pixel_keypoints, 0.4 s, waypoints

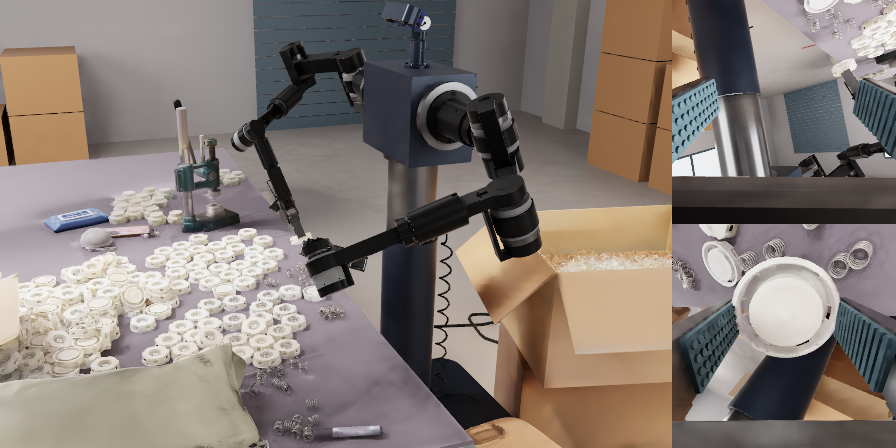R -101 34 2117, 40 91 -13, -2 15 99, 61. L 2 81 1749, 11 10 99, -96 -25 13, 84. Camera 873, 0 -94 -34

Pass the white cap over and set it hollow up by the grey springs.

R449466478467508467471521460 L497564545473544534515541547
